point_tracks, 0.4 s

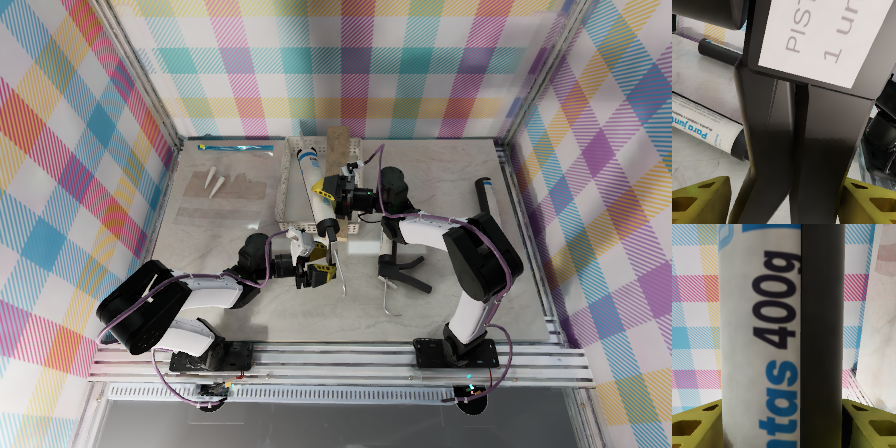R -45 -69 895, -99 -10 8, 2 51 86, 49. L -15 91 902, 97 -8 22, 22 67 -71, 51. Camera 980, -1 -51 -86
0: (366.8, 200.4, 0.885)
1: (316.5, 187.1, 0.865)
2: (318.2, 203.5, 0.925)
10: (280.5, 266.3, 0.875)
11: (332.9, 272.3, 0.877)
12: (327.0, 250.7, 0.927)

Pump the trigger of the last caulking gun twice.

0: (366.8, 199.6, 0.884)
1: (317.0, 191.6, 0.882)
2: (317.6, 197.7, 0.904)
10: (280.2, 265.8, 0.875)
11: (331.8, 268.0, 0.884)
12: (327.1, 251.7, 0.921)
